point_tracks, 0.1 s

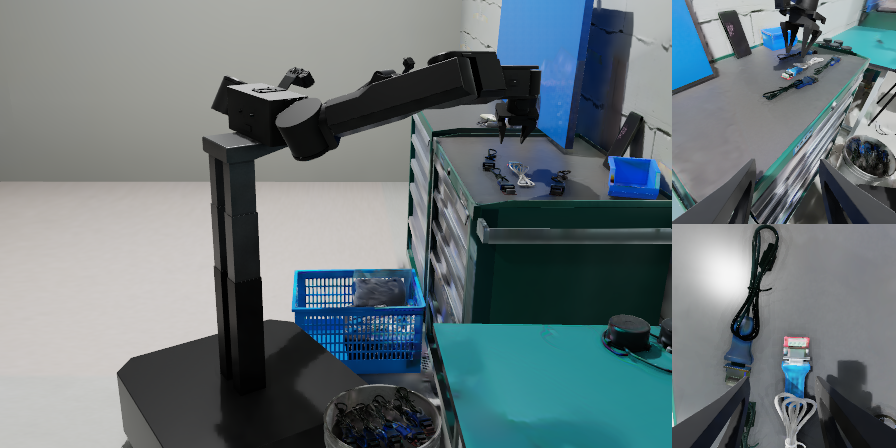R 467 -226 1863, 0 77 64, 100 1 0, 50. L 257 -369 2136, 60 54 -59, -78 22 -59, 48. Base. Camera 509, 0 -94 -34
0: (519.3, 99.1, 1.787)
1: (498.4, 138.9, 1.863)
2: (524.8, 139.2, 1.863)
10: (395.0, 85.9, 2.207)
11: (412.5, 104.1, 2.116)
12: (428.3, 101.5, 2.156)
base: (0.000, 0.000, 0.000)

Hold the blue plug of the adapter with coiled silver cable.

0: (525.6, 106.1, 1.777)
1: (504.7, 146.0, 1.854)
2: (532.1, 146.2, 1.852)
base: (0.000, 0.000, 0.001)
